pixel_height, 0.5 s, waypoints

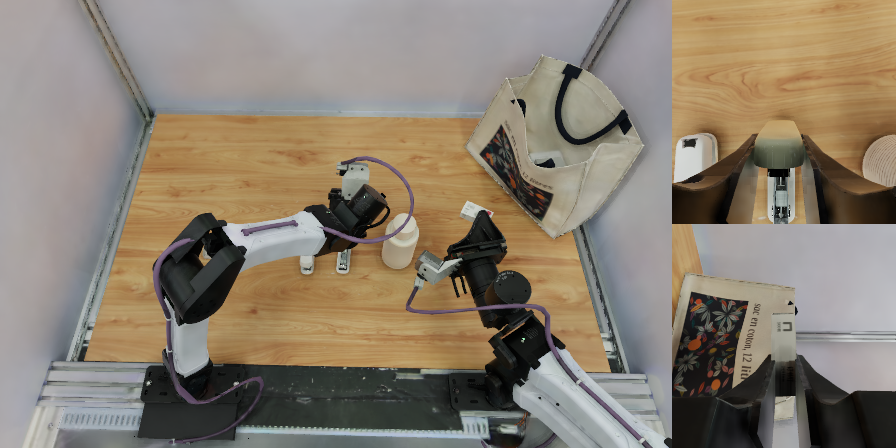R 266 735 437, -20 1 98, 0 -100 1, 15. L 21 874 526, 6 63 77, 99 3 -10, 29. Camera 970, -1 86 50, 100 1 0

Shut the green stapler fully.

R479220235500500500497 L348223094533498496489
